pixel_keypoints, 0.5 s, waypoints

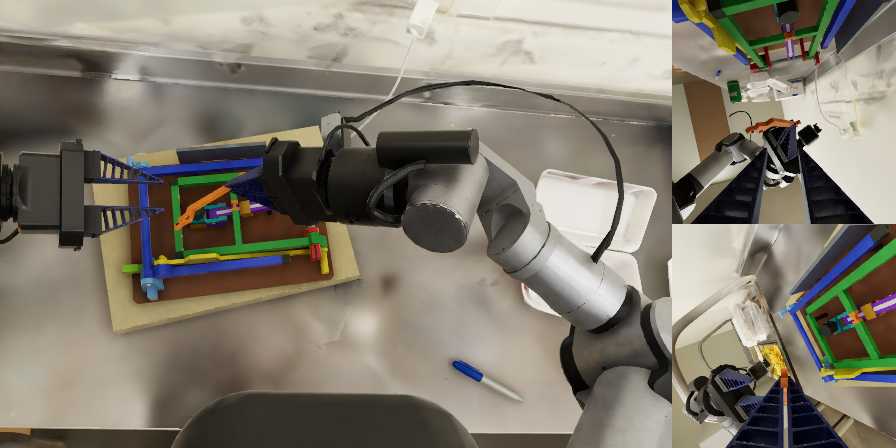R -130 -49 698, -86 -11 51, 34 61 71, 5. L -221 -34 665, 85 1 52, -8 -99 14, 33. Camera 878, 14 -32 -94

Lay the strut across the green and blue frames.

R493439516400435486405454477 L203489500313436459320507482
